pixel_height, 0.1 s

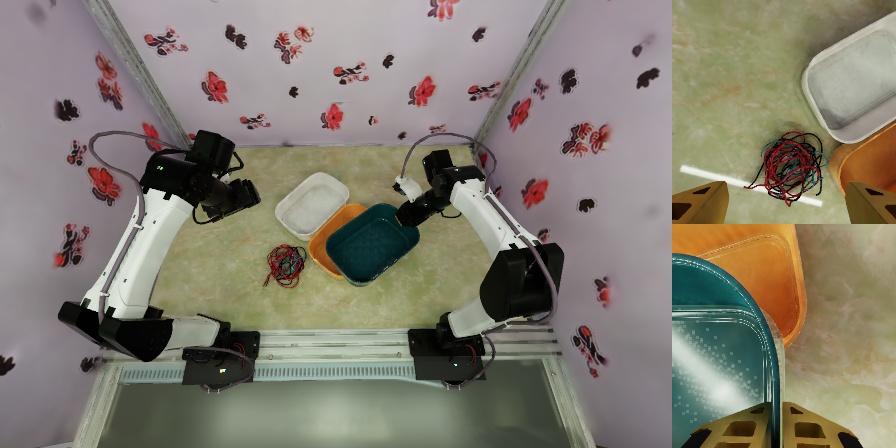R 191 698 426, -40 90 15, 76 23 61, 3. L -232 580 392, 6 91 41, 92 -21 34, 60. Camera 851, 0 86 51, 100 0 0

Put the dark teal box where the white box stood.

R413230153497483501498 L240205271500500500501
